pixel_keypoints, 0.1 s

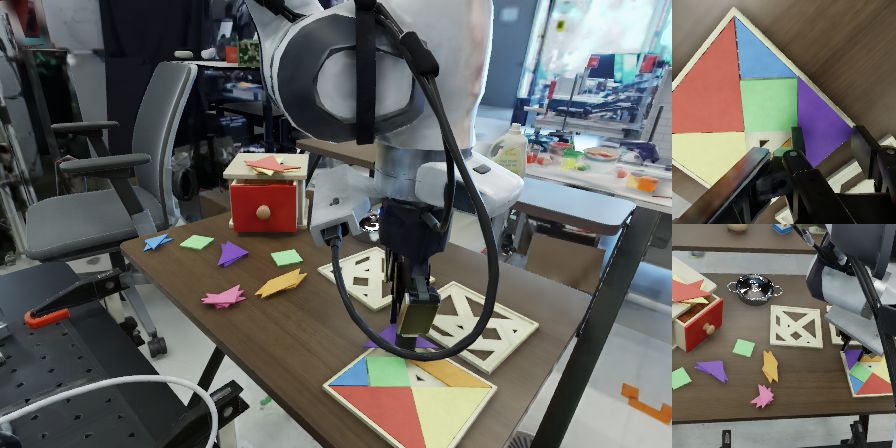R 76 119 443, -3 91 42, -2 -42 91, 41. Camera 318, 4 -91 -41

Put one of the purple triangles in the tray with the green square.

R581519509570667547566649466
